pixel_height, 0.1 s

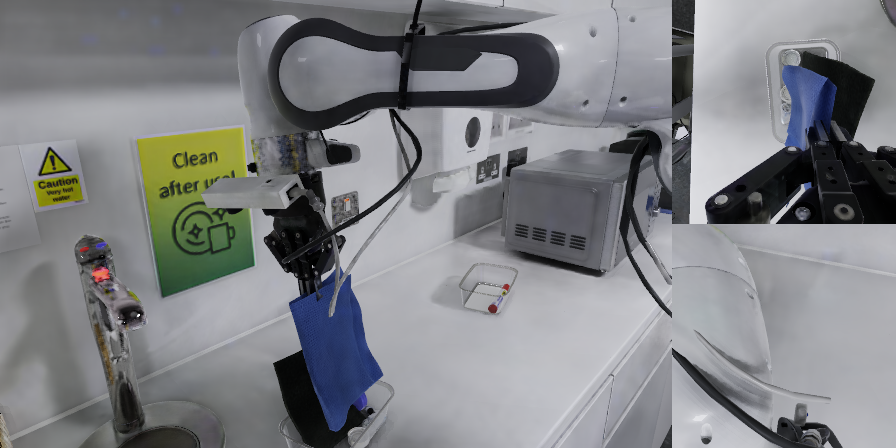R -42 276 557, 11 99 -8, -79 14 60, 6. Camera 516, -1 30 95, 100 4 0

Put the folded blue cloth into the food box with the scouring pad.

R314311217491496499495
